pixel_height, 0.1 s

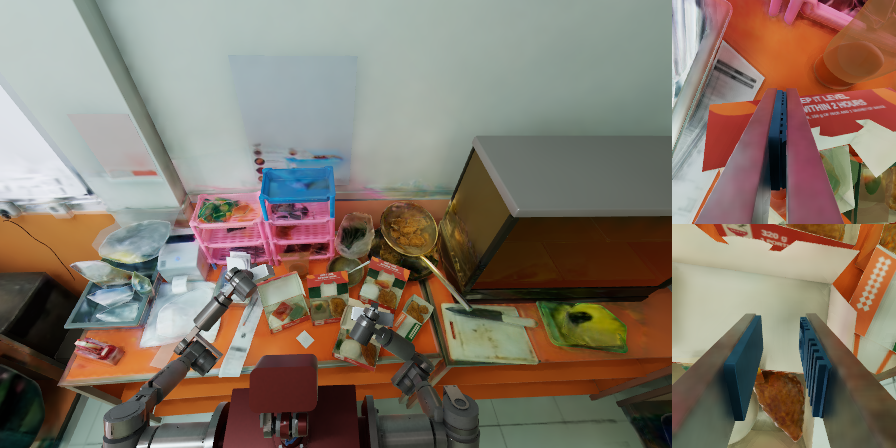R 167 1141 511, 15 92 36, 97 -7 -22, 21. L -280 1112 675, 13 86 49, 92 -28 25, 0. Camera 1282, 1 75 66, 100 -2 0

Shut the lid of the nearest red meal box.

R375328140513475492493 L264277143500500500500
